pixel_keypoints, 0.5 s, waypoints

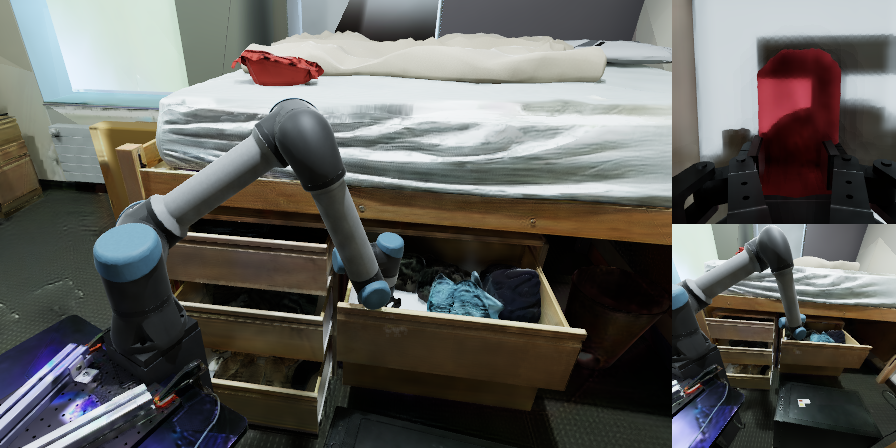R 124 290 1260, -9 82 56, 99 16 -7, 36. Camera 1432, 0 -88 -48

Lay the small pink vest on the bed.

R560512447555554461561559456
